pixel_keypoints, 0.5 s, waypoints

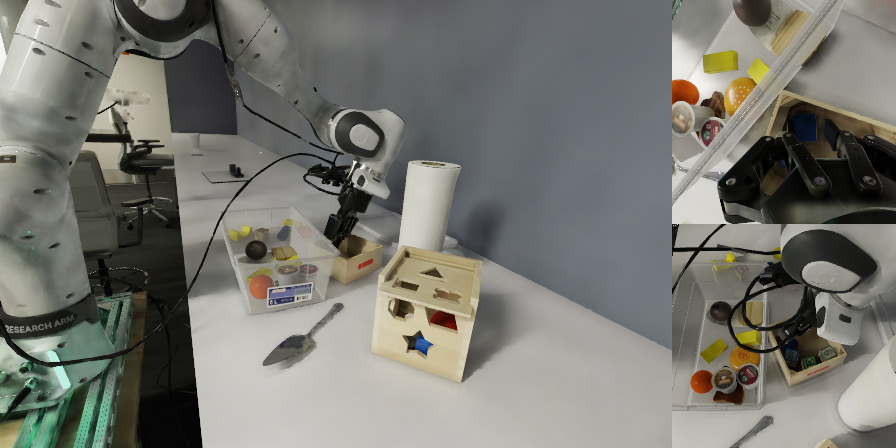R -13 60 816, -42 89 20, 39 -2 92, 41. Camera 374, 5 -94 -33

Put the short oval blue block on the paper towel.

R514483504489549499499544507
